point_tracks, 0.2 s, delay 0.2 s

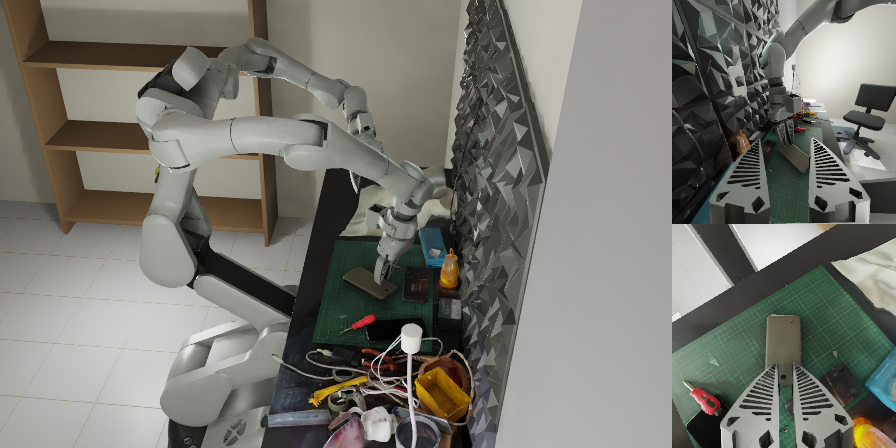R 127 144 1910, -18 71 68, 65 -43 62, 23. L 106 -105 1970, 14 81 -57, -99 9 -13, 85. Camera 1244, 0 -83 -56
0: (392.7, 246.5, 1.828)
1: (377.7, 280.8, 1.896)
2: (387.3, 273.2, 1.923)
10: (366.5, 154.3, 2.038)
11: (355.4, 188.0, 1.963)
12: (392.0, 185.1, 1.977)

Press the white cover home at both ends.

0: (392.8, 250.9, 1.833)
1: (377.8, 285.2, 1.900)
2: (387.6, 277.5, 1.927)
10: (366.5, 154.3, 2.038)
11: (355.2, 188.0, 1.963)
12: (392.2, 185.1, 1.977)
